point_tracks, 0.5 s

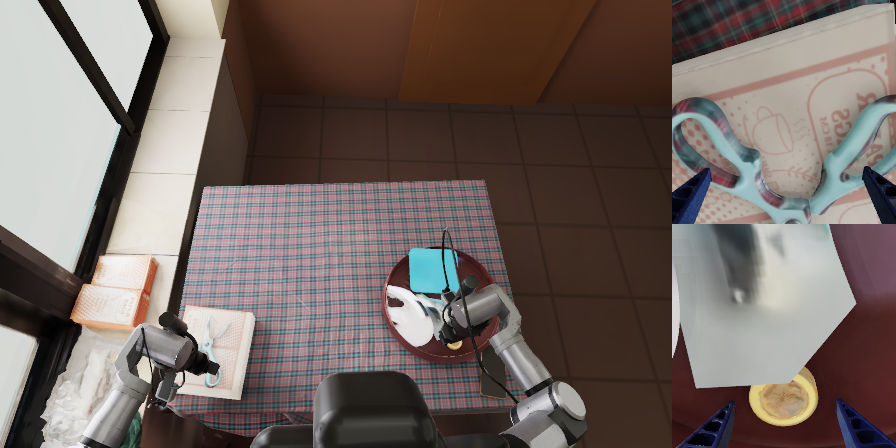R 355 340 1277, -1 46 89, 95 -28 16, 65. L -386 386 1197, -2 47 88, -93 -32 16, 99. Camera 1324, 1 -47 -88
0: (467.2, 328.8, 1.171)
1: (442.8, 343.4, 1.270)
2: (468.8, 334.2, 1.284)
10: (184.3, 354.1, 1.091)
11: (178.3, 355.0, 1.206)
12: (216.2, 371.0, 1.188)

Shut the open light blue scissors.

0: (465.6, 329.9, 1.181)
1: (441.7, 344.5, 1.281)
2: (467.2, 335.3, 1.294)
10: (185.2, 354.7, 1.098)
11: (179.1, 355.3, 1.213)
12: (216.7, 371.3, 1.195)
